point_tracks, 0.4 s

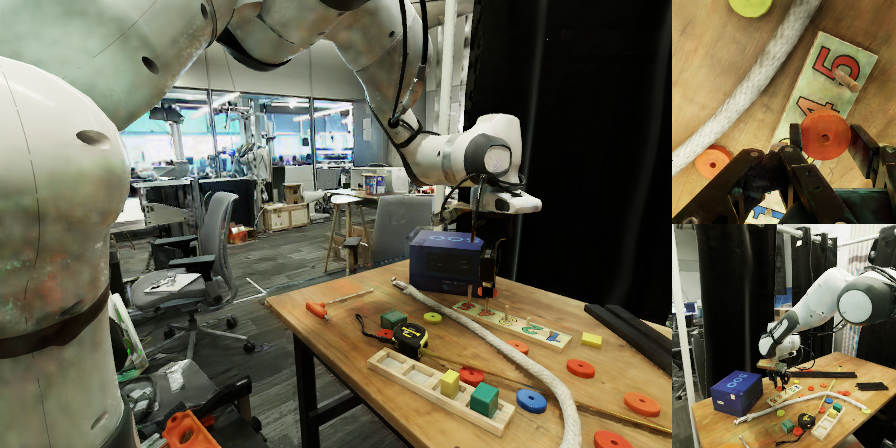R 318 135 694, 3 98 20, 49 -19 85, 35. Camera 355, -3 -98 -21
0: (492.1, 232.8, 0.669)
1: (486.9, 293.5, 0.670)
2: (489.4, 284.0, 0.717)

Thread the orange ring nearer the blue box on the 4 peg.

0: (491.9, 235.2, 0.670)
1: (487.7, 292.7, 0.686)
2: (488.6, 289.2, 0.703)
